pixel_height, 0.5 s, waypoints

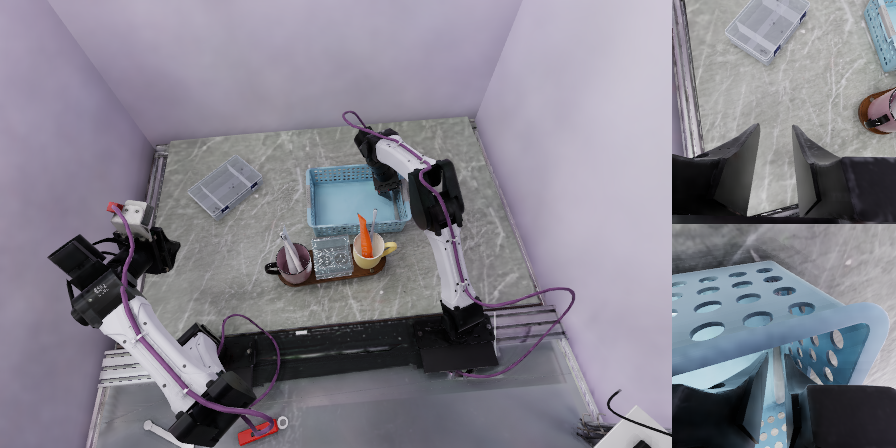R 164 913 593, 34 92 17, 93 -35 4, 16. L -380 680 320, 13 48 87, 99 -2 -14, 34. Camera 940, -1 88 47, 100 2 0

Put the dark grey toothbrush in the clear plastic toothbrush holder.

R393198015502497500499 L168243261500500500501
